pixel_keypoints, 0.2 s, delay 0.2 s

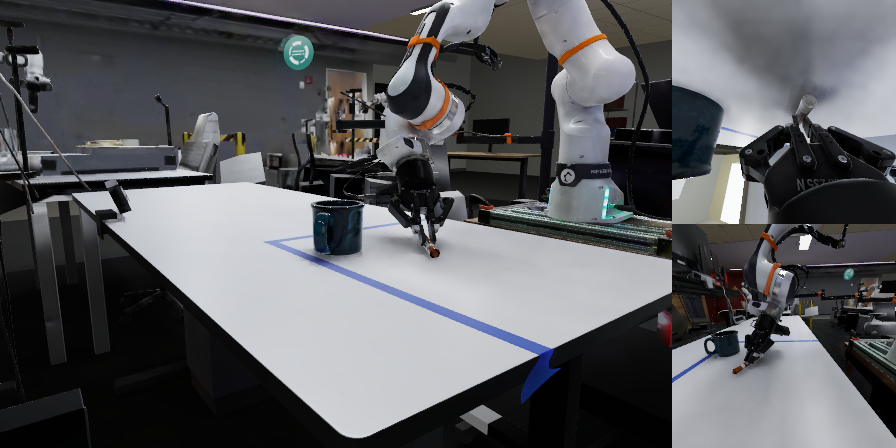R 175 27 886, 7 85 -52, 100 -4 6, 17. Camera 218, -1 -98 -19

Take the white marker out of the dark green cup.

R581446507584521508594521507
